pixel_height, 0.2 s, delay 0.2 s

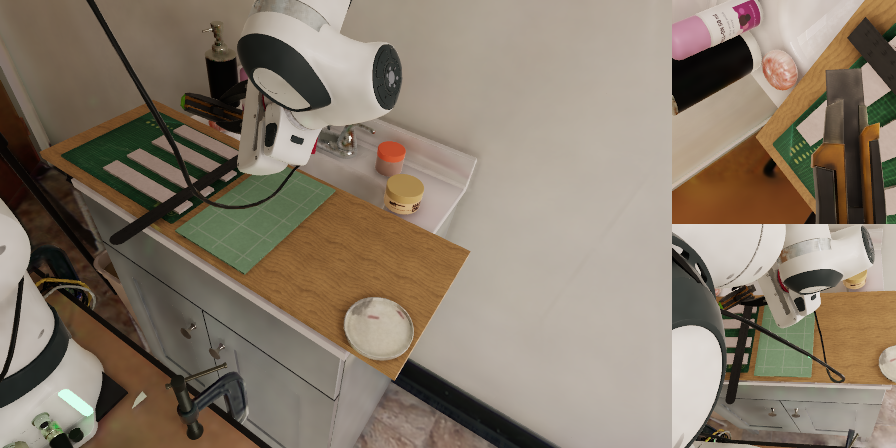R -155 375 631, -66 49 57, -8 71 -70, 31. Camera 533, 5 70 72, 100 -7 0

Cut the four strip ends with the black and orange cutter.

R231116139494522540481
